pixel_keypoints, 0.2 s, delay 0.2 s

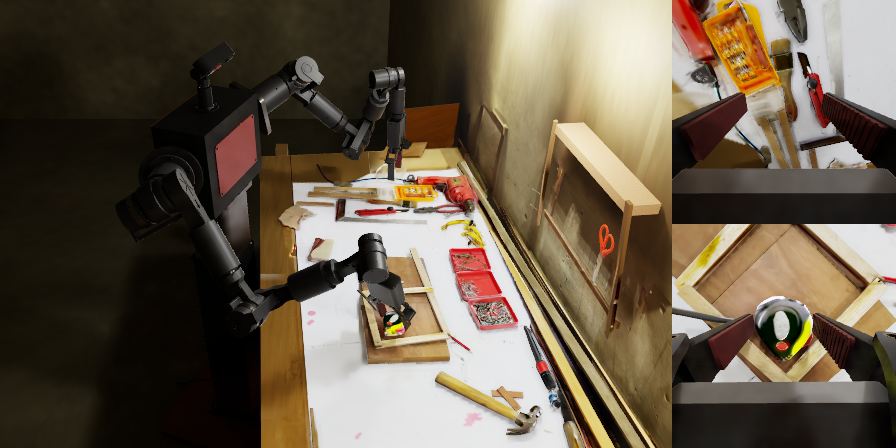R 162 260 1765, 23 60 76, 77 36 -52, 71. L 207 -176 2286, 1 84 54, -34 51 -79, 86. Camera 1265, 0 -83 -56

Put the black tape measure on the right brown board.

R552610502546634501572654503
